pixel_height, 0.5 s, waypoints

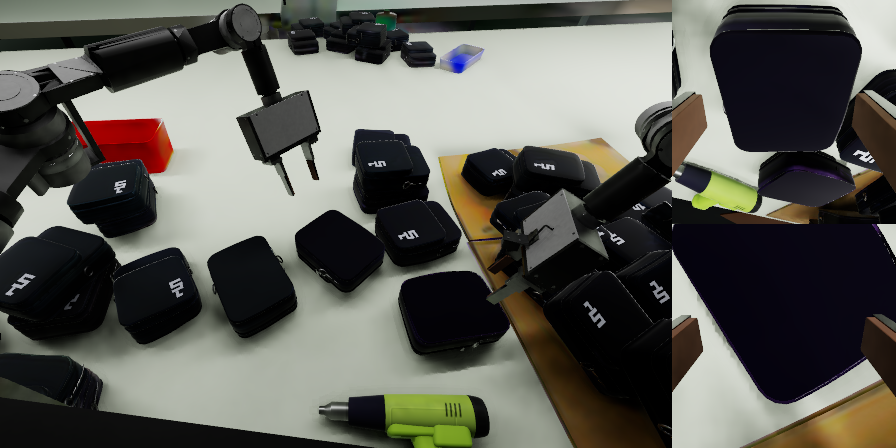R 273 467 299, -40 92 -2, 38 19 90, 66. L -71 433 522, 28 92 -27, 70 0 71, 61. Base. Head 6 47. Camera 612, 0 73 68, 100 0 0

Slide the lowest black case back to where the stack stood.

R510287141497495499501 L302182179500500500499 B500500499 E499499
